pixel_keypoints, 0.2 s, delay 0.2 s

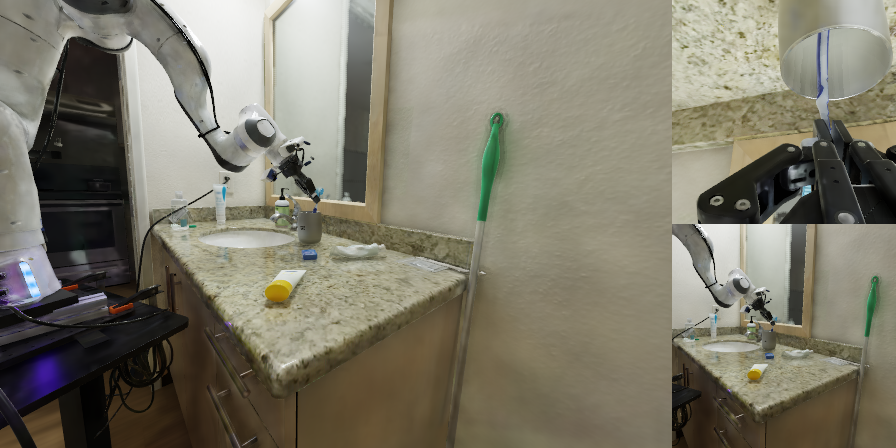R -70 -87 869, 56 75 36, -39 -14 91, 5. Camera 201, 3 -99 -15

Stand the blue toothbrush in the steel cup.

R460423502482465509481465498
